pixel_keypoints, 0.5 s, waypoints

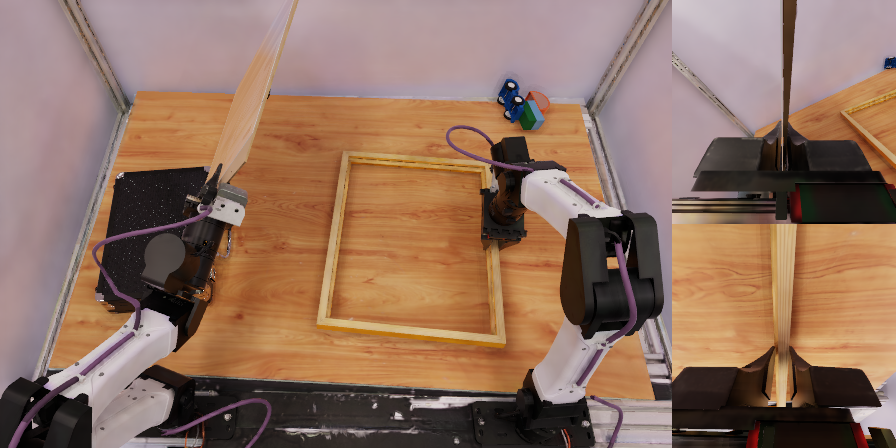R 312 37 1037, 4 29 95, 99 9 -7, 21. L -187 -86 848, 25 -93 26, 88 33 33, 6. Camera 950, -2 -52 -86

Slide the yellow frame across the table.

R721500493689519495699518499 L380507507411409502399403508
